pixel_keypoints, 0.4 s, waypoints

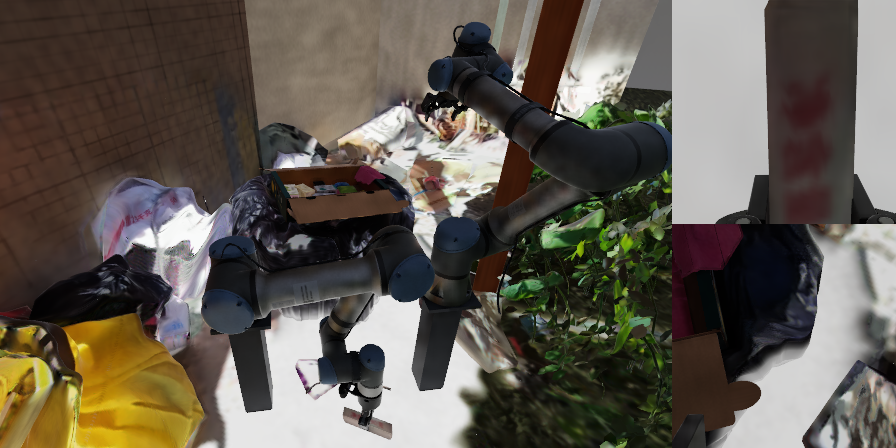R 347 -351 1224, -7 49 87, 99 -5 11, 88. L 103 648 1188, -1 88 48, 37 -44 82, 33. Camera 1192, 0 -86 -52

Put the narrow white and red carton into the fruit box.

L535723445536750452530775443
